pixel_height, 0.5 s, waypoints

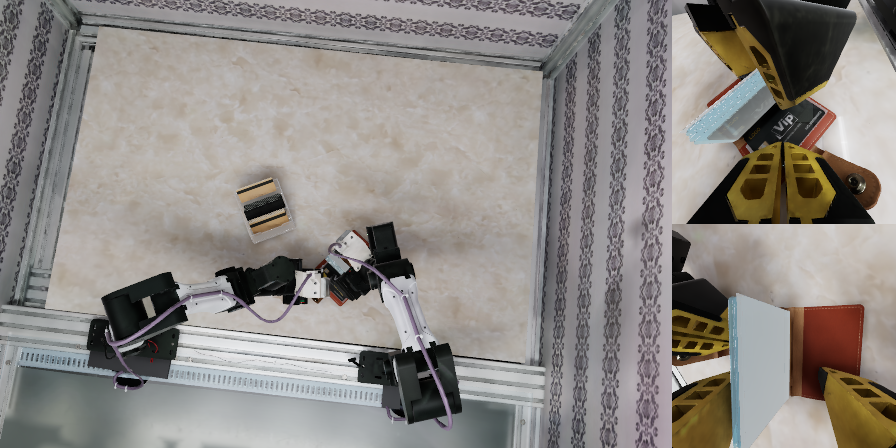R 38 1419 148, -39 91 11, 67 20 71, 69. L -34 1432 128, 78 62 9, 0 15 -99, 0. Camera 1451, 0 98 18, 100 0 0

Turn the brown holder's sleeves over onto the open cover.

R354273028500501501487 L320281013498500504500
